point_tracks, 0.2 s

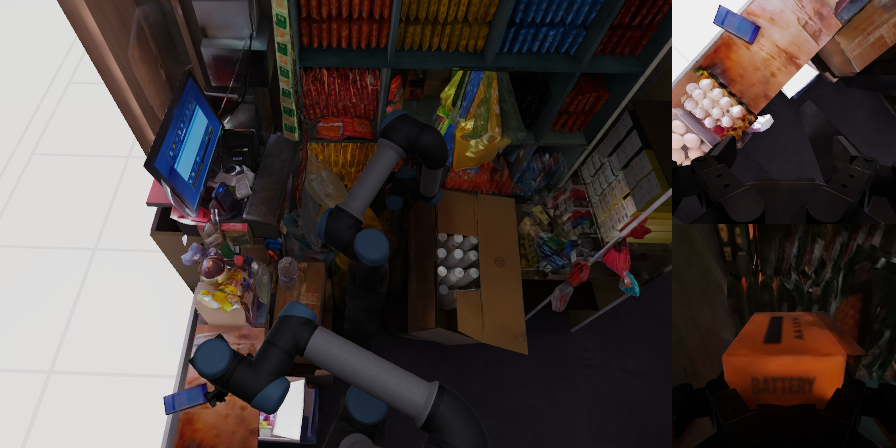R 288 -246 2139, 11 -53 84, 99 11 -6, 72. L -251 407 1092, -3 51 86, 70 -60 38, 85. Camera 1805, 0 -52 -86
0: (394.0, 185.7, 2.039)
1: (384.6, 173.7, 2.142)
2: (403.1, 175.5, 2.137)
10: (228.3, 374.7, 0.989)
11: (253.3, 369.3, 1.112)
12: (220.6, 400.1, 1.073)

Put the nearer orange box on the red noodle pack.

0: (393.7, 188.8, 2.050)
1: (388.2, 177.0, 2.152)
2: (398.9, 178.1, 2.149)
10: (228.3, 374.7, 0.989)
11: (253.3, 369.3, 1.112)
12: (220.7, 400.1, 1.073)
